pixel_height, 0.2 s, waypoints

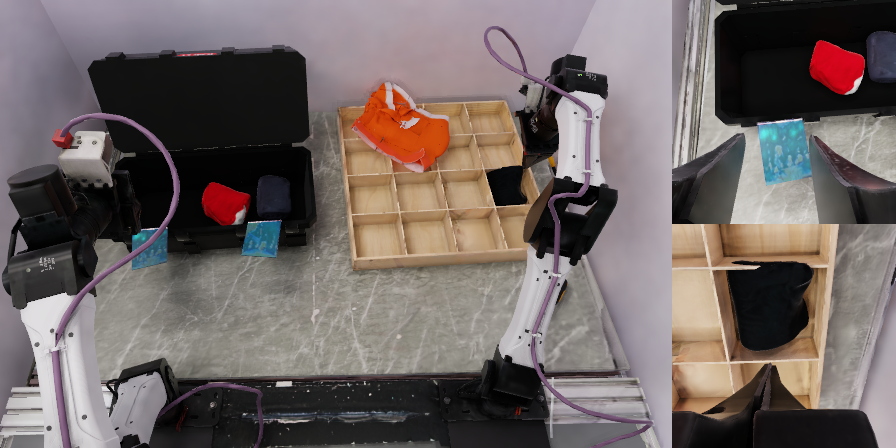R 431 808 660, -1 95 30, 100 -1 8, 0. L -338 656 433, -2 49 87, 100 1 2, 50. Camera 949, 2 85 52, 100 -2 0

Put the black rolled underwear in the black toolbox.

R525162137499500500500 L119205294500500500501
